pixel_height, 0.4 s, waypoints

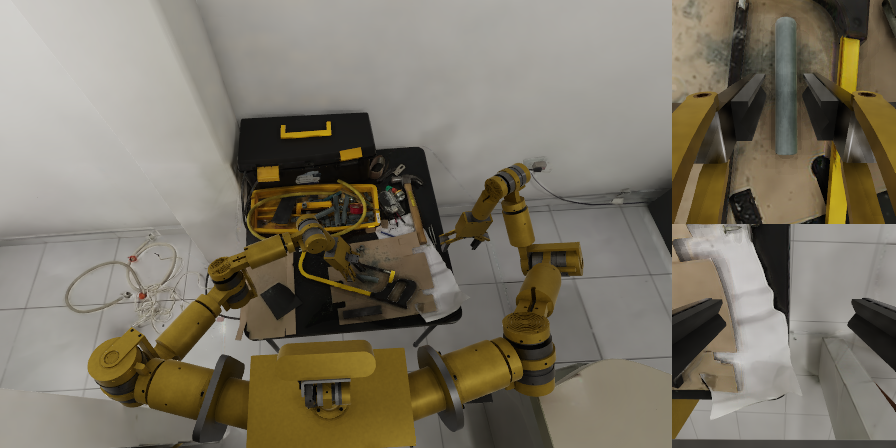R 408 1247 545, -1 100 -4, 100 2 8, 91. L 71 1327 480, 45 89 -10, -20 -1 -98, 31. Camera 1358, -1 89 46, 100 1 0

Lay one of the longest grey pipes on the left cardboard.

R458249111500500500500 L354259089506484498501
